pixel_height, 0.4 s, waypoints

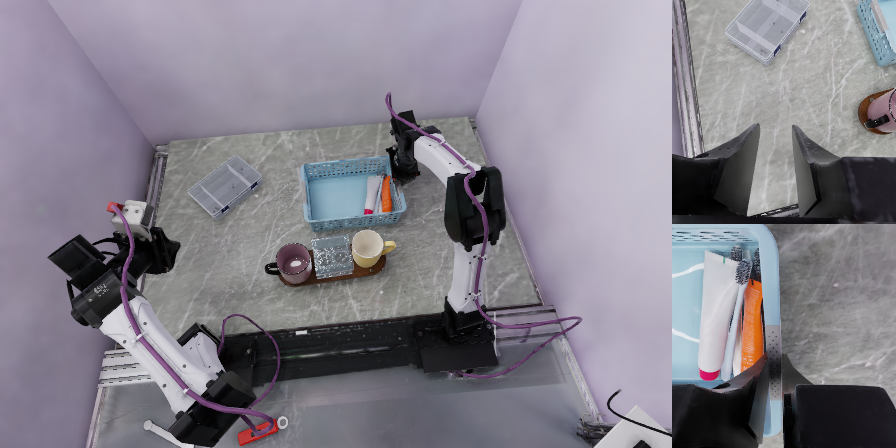R 176 858 605, -4 93 36, 99 0 12, 11. L -380 680 320, 13 48 87, 99 -2 -14, 34. Camera 940, -1 88 47, 100 2 0

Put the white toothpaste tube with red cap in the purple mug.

R399181083500500500489 L168243261500500500501
